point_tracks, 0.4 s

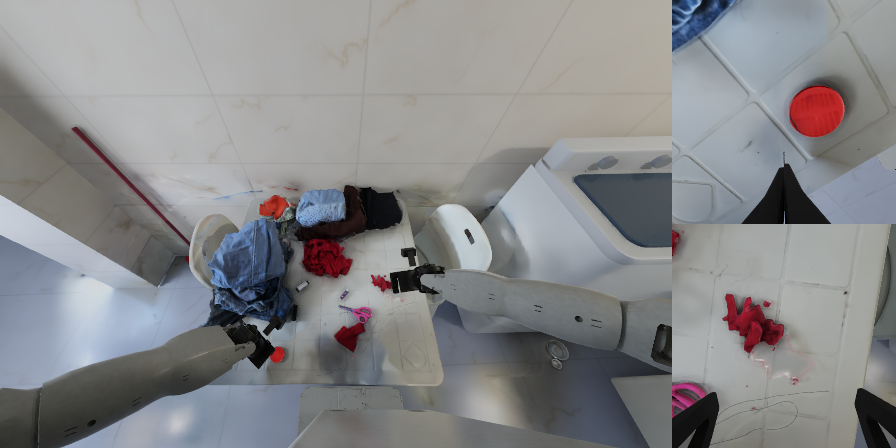R 246 200 814, -5 25 97, 99 -11 8, 89. L -242 421 759, 0 59 81, 80 49 -36, 0. Base. Camera 930, -1 -59 -81
0: (418.6, 279.8, 0.698)
1: (390.3, 282.4, 0.810)
2: (419.9, 278.3, 0.818)
10: (252.0, 345.3, 0.661)
11: (265.0, 353.1, 0.755)
12: (260.8, 348.9, 0.762)
base: (0.000, 0.000, 0.000)

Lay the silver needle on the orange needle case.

0: (418.6, 279.8, 0.698)
1: (390.1, 282.5, 0.810)
2: (420.0, 278.3, 0.818)
10: (261.9, 344.4, 0.671)
11: (274.2, 351.8, 0.765)
12: (269.8, 348.1, 0.772)
base: (0.000, 0.000, -0.001)
